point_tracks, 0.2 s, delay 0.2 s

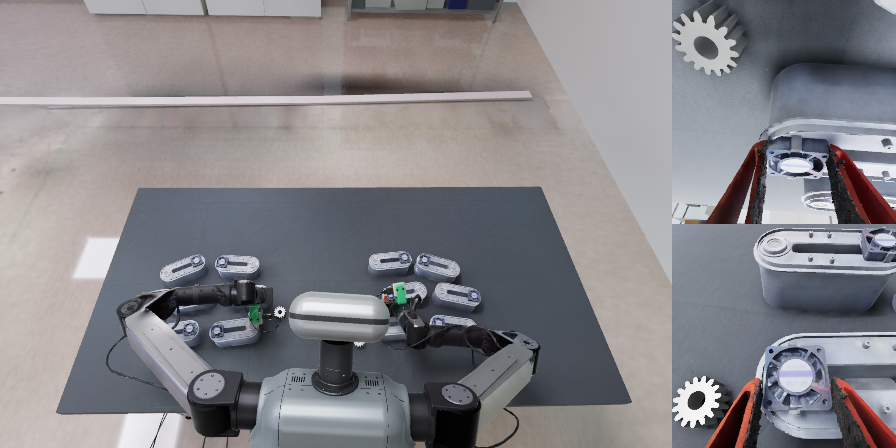R 192 256 1317, -18 -29 94, 98 -14 15, 38. L -259 243 1309, 0 21 98, -100 5 -1, 39. Camera 1303, 2 -57 -82
0: (404.3, 316.5, 1.204)
1: (383.9, 299.9, 1.313)
2: (400.2, 297.1, 1.321)
10: (252.8, 294.4, 1.191)
11: (251.5, 295.8, 1.308)
12: (268.7, 294.9, 1.309)

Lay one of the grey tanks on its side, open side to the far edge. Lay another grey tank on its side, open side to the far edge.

0: (403.8, 308.2, 1.162)
1: (388.1, 291.6, 1.274)
2: (393.7, 289.7, 1.276)
10: (251.1, 285.6, 1.147)
11: (256.1, 286.2, 1.265)
12: (262.1, 284.7, 1.265)
